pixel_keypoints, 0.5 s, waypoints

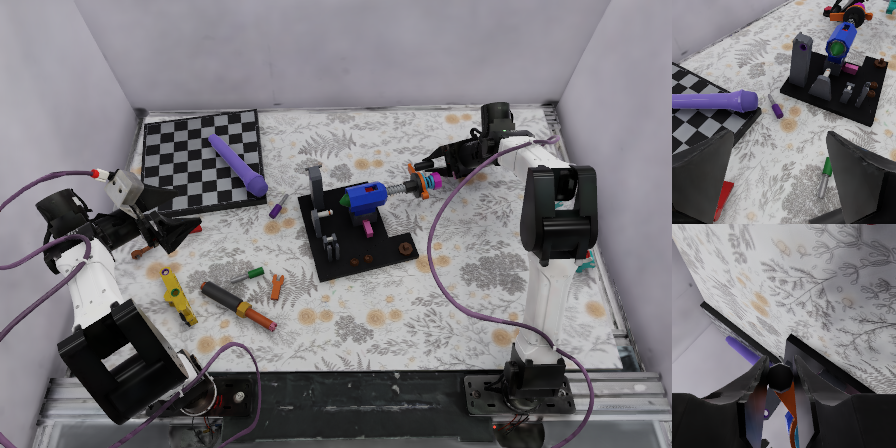R 225 -143 1115, -46 1 89, 24 96 12, 20. L -286 -33 875, 75 -52 40, 66 63 -41, 79. Camera 963, -2 -51 -86

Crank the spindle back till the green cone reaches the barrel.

R650390404606396413609414411 L288526499361498501335451498
